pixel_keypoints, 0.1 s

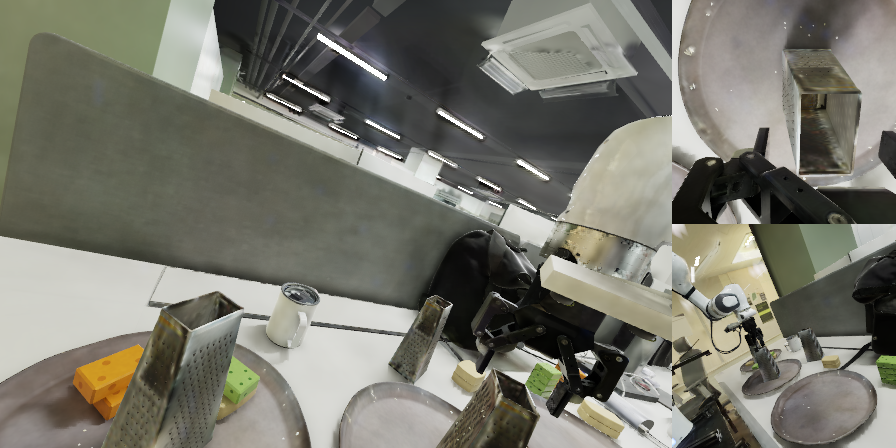R 229 213 345, -35 92 17, -85 -39 36, 83. Camera 346, 36 -92 -16

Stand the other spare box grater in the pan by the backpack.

R719559572717707566640647560
